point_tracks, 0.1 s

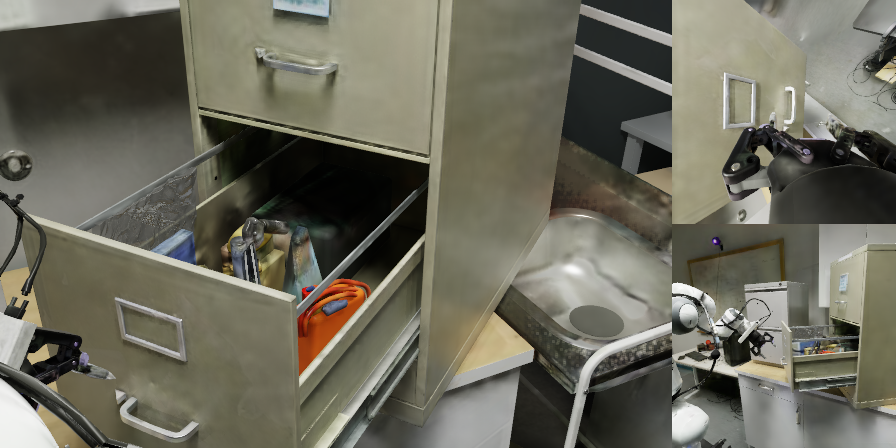R -254 204 807, 59 37 72, -31 92 -22, 80. Camera 838, 0 -87 -49
0: (-12.8, 395.0, 0.721)
1: (110.4, 373.2, 0.819)
2: (73.7, 467.3, 0.796)

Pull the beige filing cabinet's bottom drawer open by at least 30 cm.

0: (-11.1, 398.3, 0.719)
1: (111.9, 375.7, 0.817)
2: (75.6, 469.9, 0.794)
